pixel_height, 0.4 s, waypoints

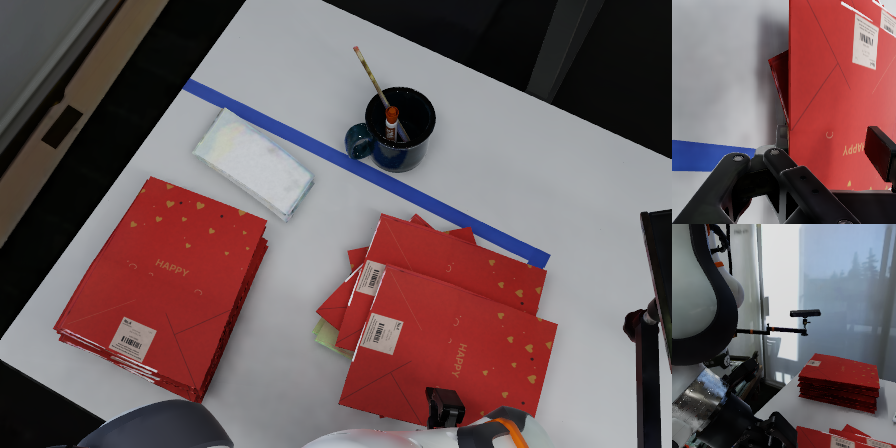R 119 1163 249, -6 71 70, 18 -68 71, 60. Camera 1251, 0 91 40, 100 0 0

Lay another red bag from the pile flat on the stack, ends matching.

R420427093504496502499
